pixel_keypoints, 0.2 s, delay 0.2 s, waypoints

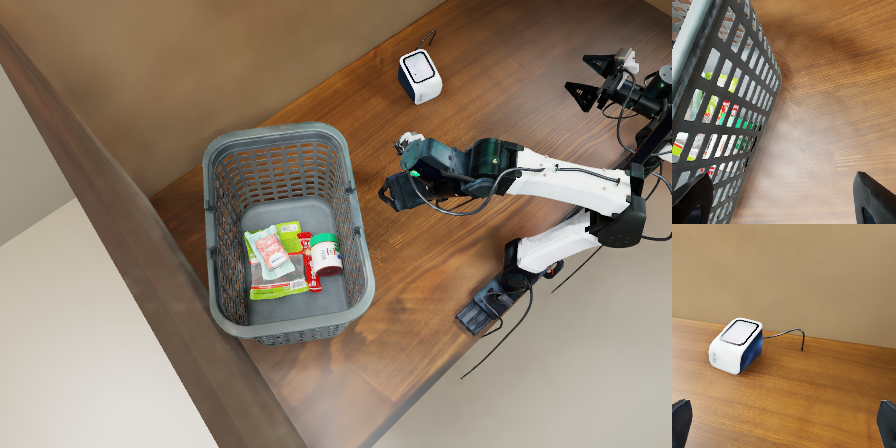R 596 -369 1299, -81 -52 28, 59 -74 33, 101. L 122 -70 1061, -47 1 88, 84 -31 45, 70. Camera 1190, 0 -46 -89

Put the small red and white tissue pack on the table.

L566455440555446447515447455
